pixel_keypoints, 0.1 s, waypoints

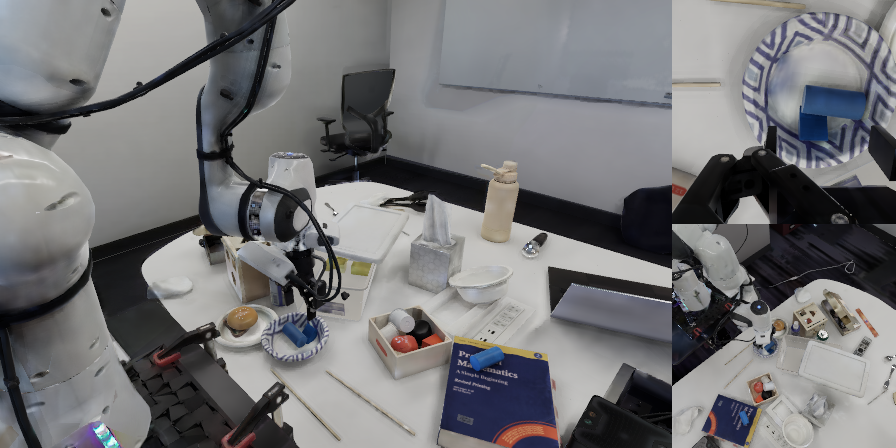R -77 185 875, 1 90 44, -72 -30 63, 69. Camera 649, -2 -90 -44

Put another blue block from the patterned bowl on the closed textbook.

R453556511471642505445612513
